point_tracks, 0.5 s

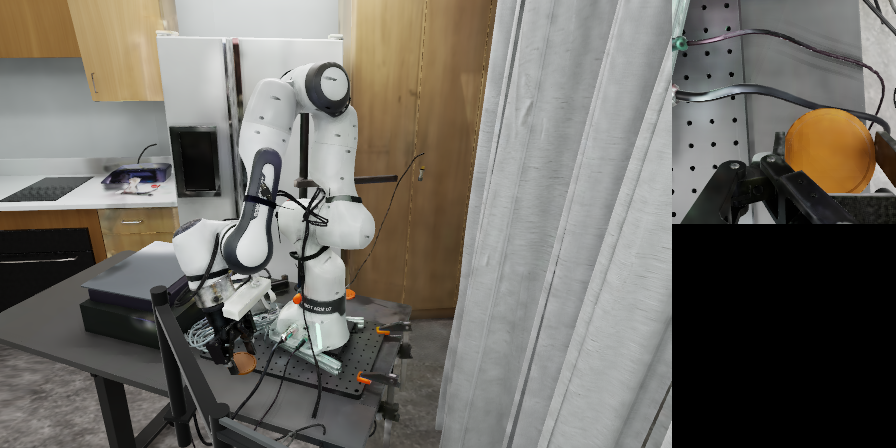R -215 321 996, 30 92 27, -39 37 -85, 67. Camera 769, 0 -93 -37
0: (224.7, 317.5, 0.964)
1: (253.9, 350.1, 1.032)
2: (232.5, 374.2, 0.959)

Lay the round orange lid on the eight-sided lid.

0: (249.0, 310.2, 0.902)
1: (276.0, 341.4, 0.975)
2: (273.2, 356.9, 0.934)
